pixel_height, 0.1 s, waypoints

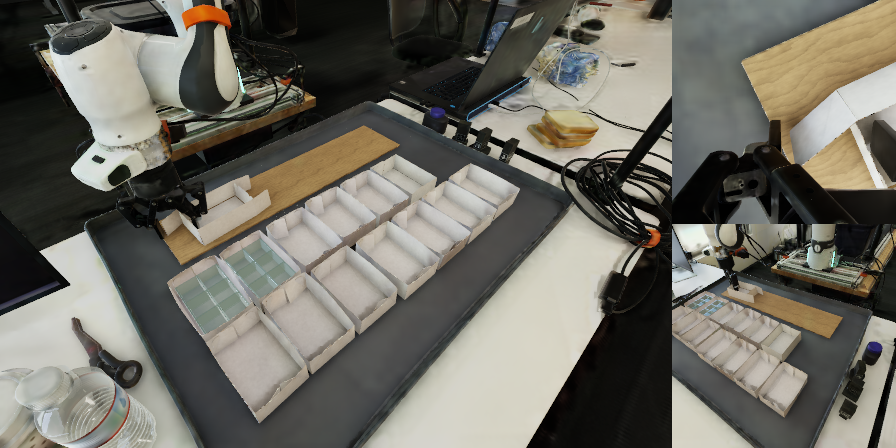R -301 463 432, -1 100 2, 95 1 31, 62. Camera 469, 0 72 70, 100 -1 0

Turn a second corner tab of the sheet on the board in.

R181230009498485498481
